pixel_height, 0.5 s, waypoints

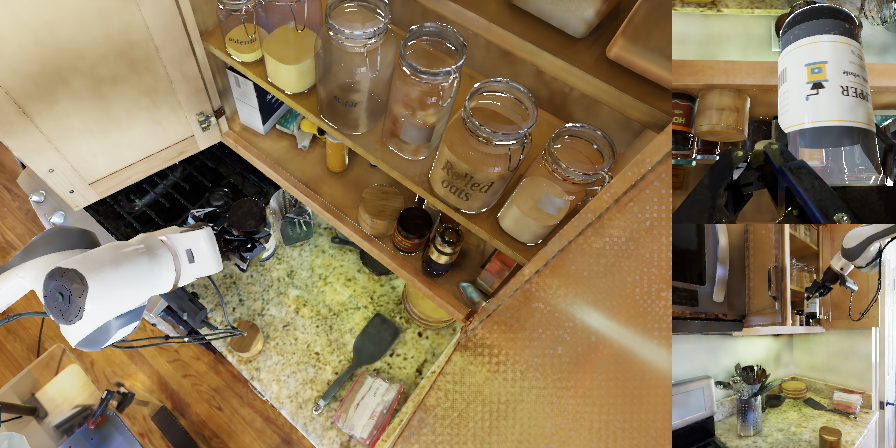R -143 726 363, 49 65 58, -77 0 64, 59. Camera 1361, 1 89 46, 100 -1 0

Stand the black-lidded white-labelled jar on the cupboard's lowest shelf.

R332172635498514502460
